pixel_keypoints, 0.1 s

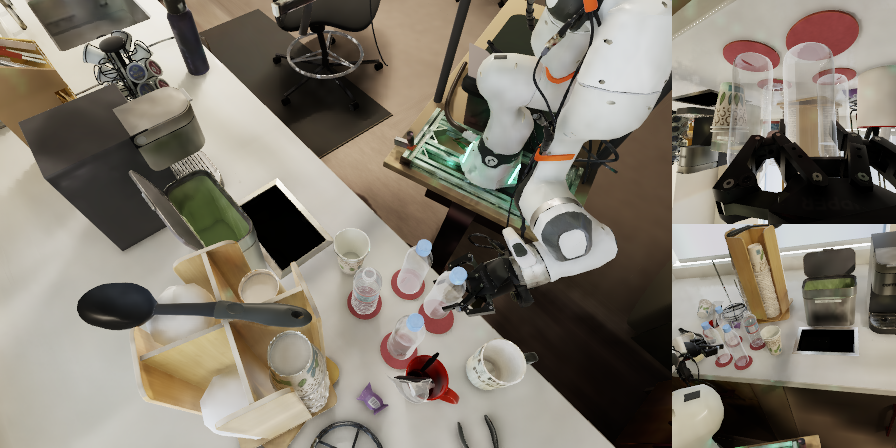R 241 162 847, -86 38 33, 18 84 -51, 60. Camera 923, 0 -52 -85

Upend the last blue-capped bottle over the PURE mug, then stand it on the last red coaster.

R659592500603605487610631511
